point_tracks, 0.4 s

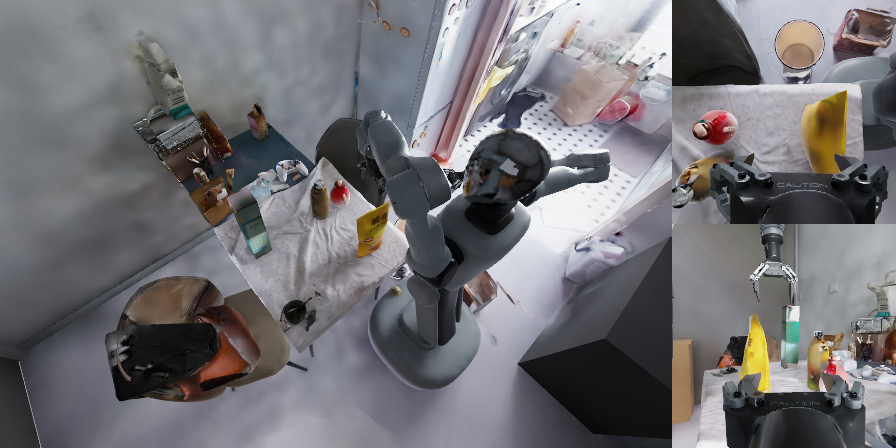R 430 -178 1309, -96 23 -15, -28 -81 52, 79. L 133 -140 1131, 4 49 87, 60 69 -42, 100. Camera 1201, 0 -54 -84
0: (458.5, 177.8, 1.327)
1: (439.1, 191.9, 1.283)
2: (429.0, 175.3, 1.334)
10: (373.1, 166.3, 1.027)
11: (381.4, 197.4, 1.106)
12: (361.0, 177.3, 1.156)

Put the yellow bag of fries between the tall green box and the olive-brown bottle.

0: (458.5, 177.8, 1.327)
1: (439.2, 192.1, 1.282)
2: (428.9, 175.2, 1.335)
10: (383.9, 177.3, 0.989)
11: (390.5, 210.1, 1.065)
12: (368.6, 188.9, 1.116)
